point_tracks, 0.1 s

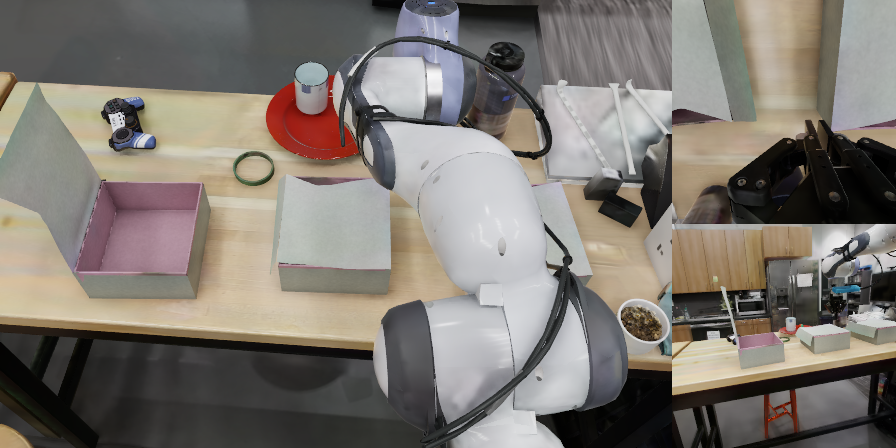R 126 -92 1068, 0 59 81, -100 -4 3, 11. Camera 941, 0 -58 -81
0: (413.7, 123.5, 0.971)
1: (415.3, 172.5, 1.067)
2: (397.8, 171.8, 1.068)

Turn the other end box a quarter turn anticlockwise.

0: (418.1, 112.3, 0.949)
1: (427.9, 163.5, 1.046)
2: (392.1, 162.0, 1.047)
